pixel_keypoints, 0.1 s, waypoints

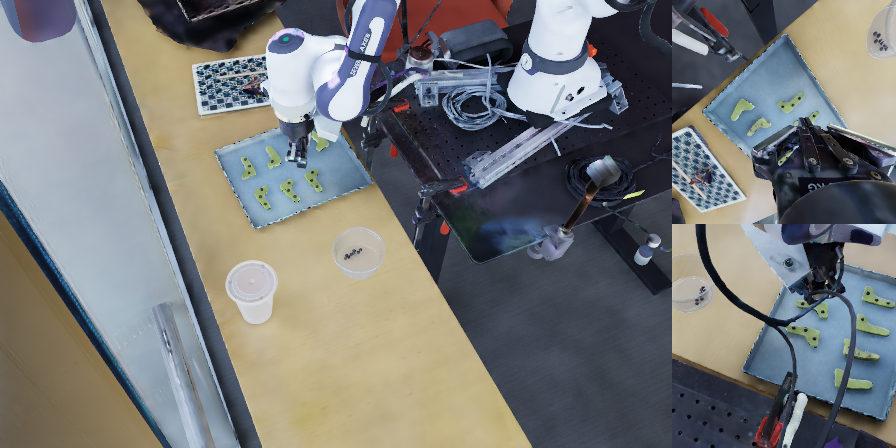R -77 -140 1511, 4 59 81, -19 80 -57, 5. Camera 1241, 0 -58 -82

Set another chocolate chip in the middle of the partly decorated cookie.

R434323535441375531440383534
